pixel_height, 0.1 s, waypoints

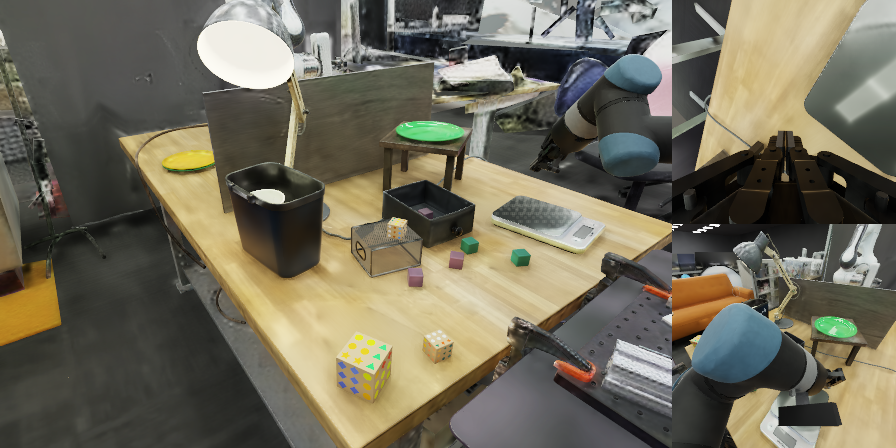R 457 344 888, -12 78 62, -33 55 -77, 1. Camera 466, -1 48 87, 100 2 0

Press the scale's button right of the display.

R586199072472540511499
